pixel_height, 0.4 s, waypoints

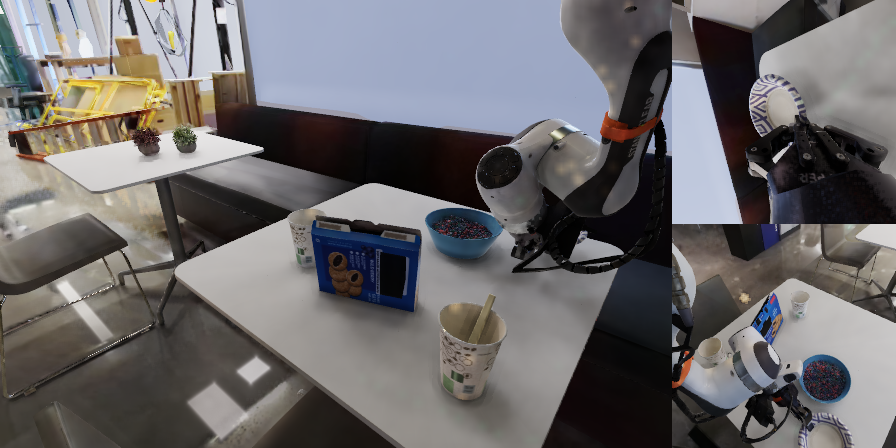R 433 412 732, 55 67 50, -48 74 -47, 9. Camera 456, -1 43 90, 100 2 0

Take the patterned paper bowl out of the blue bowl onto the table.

R536243045500500501501
